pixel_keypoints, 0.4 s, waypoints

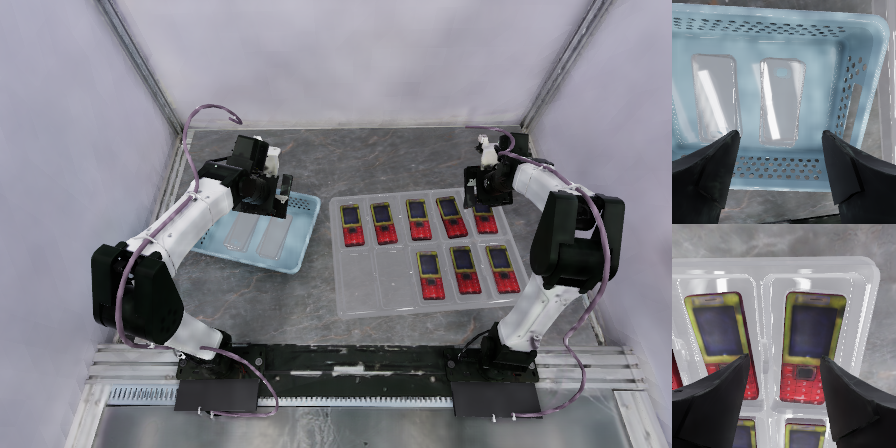R 393 -61 947, -2 5 100, 100 -4 2, 63. L -170 -35 854, 13 3 99, 98 17 -13, 79. Camera 857, -3 -50 -87

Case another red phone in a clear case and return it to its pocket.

R638466495606473495633468496 L415476503454485502413475504
